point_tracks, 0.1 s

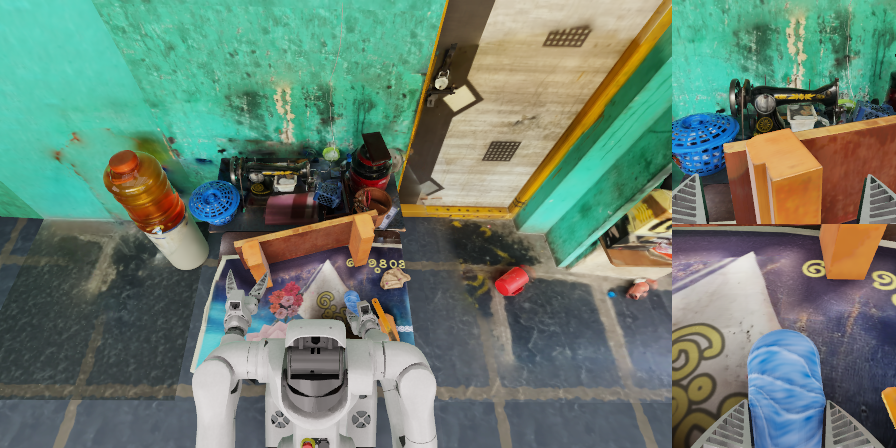R 82 353 1502, -18 -14 97, 97 -20 15, 55. L -312 177 1304, -1 -65 76, 100 4 4, 118. Camera 1507, 3 -51 -86
0: (363.2, 321.1, 1.385)
1: (347.1, 311.7, 1.496)
2: (364.6, 307.4, 1.508)
10: (242.8, 300.5, 1.213)
11: (268.5, 274.0, 1.307)
12: (229.6, 272.8, 1.302)

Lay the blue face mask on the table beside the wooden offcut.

0: (364.4, 324.9, 1.382)
1: (348.5, 315.3, 1.493)
2: (365.2, 311.1, 1.504)
